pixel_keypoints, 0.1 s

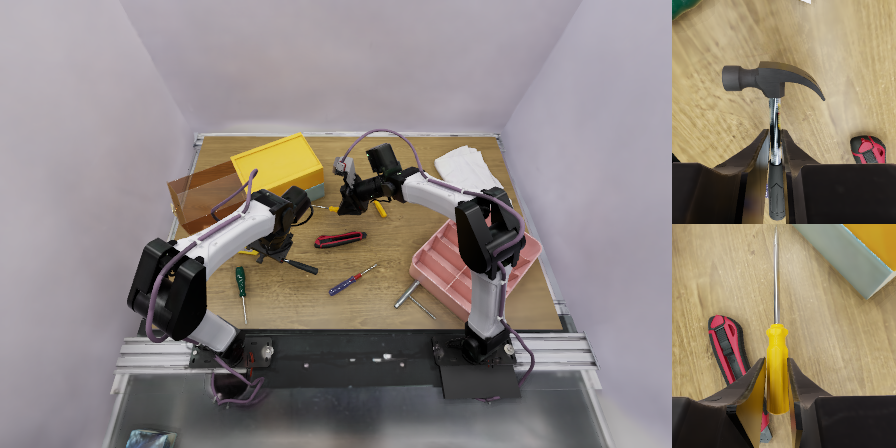R 14 -47 910, -83 20 52, 20 -76 62, 17. L -156 89 839, -32 37 87, 35 -81 48, 8. Camera 854, 0 -50 -87

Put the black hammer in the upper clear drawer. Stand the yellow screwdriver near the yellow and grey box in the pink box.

R542460496504480503506472492 L450527498444543495440554500
